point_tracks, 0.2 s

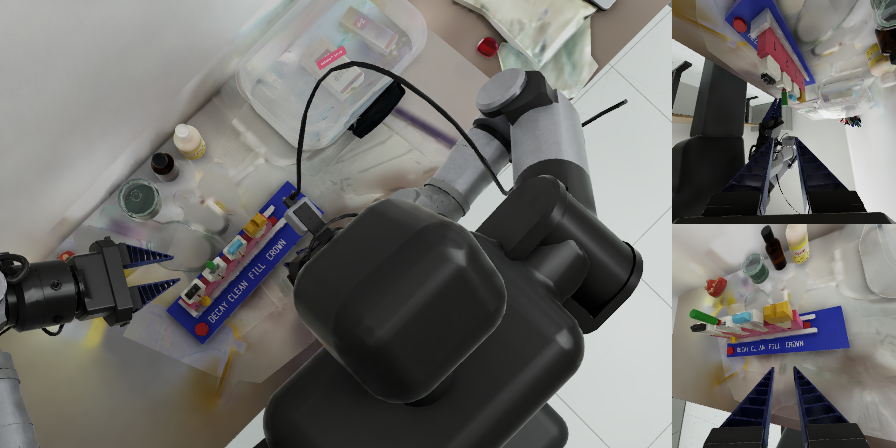R -68 57 1354, -58 -1 81, 66 -59 46, 29. L -244 68 1225, 75 -12 65, -30 -94 18, 33. Camera 1439, 0 -19 -98
0: (337.0, 262.4, 1.257)
1: (283.5, 268.2, 1.343)
2: (304.0, 249.7, 1.366)
10: (92.6, 284.1, 1.147)
11: (164.8, 253.3, 1.230)
12: (174.5, 287.4, 1.220)

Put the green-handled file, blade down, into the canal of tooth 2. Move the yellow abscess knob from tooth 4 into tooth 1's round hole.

done
